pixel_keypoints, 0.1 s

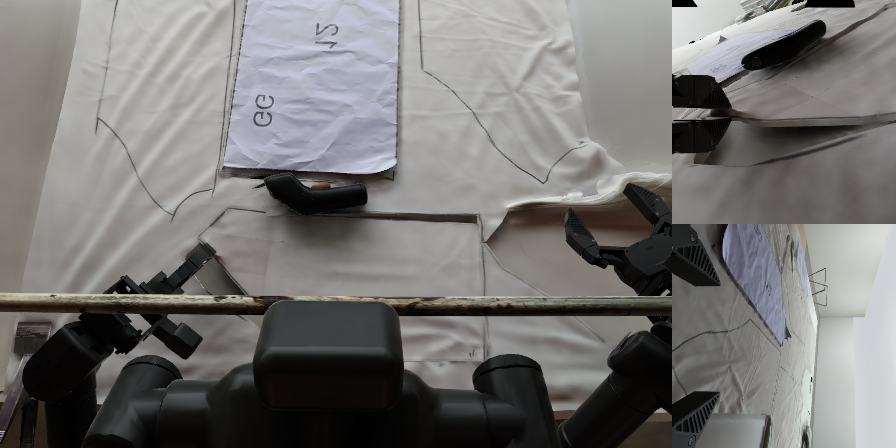R 433 -53 947, -37 -77 52, 92 -37 10, 108. L -252 56 1086, 41 -50 76, -56 52 64, 10. Camera 1096, 0 -32 -95

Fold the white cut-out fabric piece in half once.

L331596499368547498373538501
